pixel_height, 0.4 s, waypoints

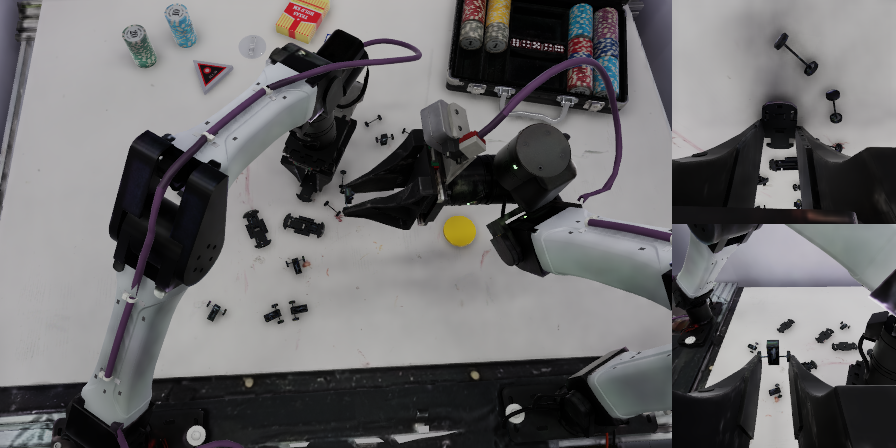R 21 589 271, -99 -10 -8, -8 1 100, 28. L -37 786 399, 5 99 10, 92 -1 -39, 28. Camera 803, 0 93 37, 100 0 0

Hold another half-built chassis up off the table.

R375205186501500497473 L313175021500500500472
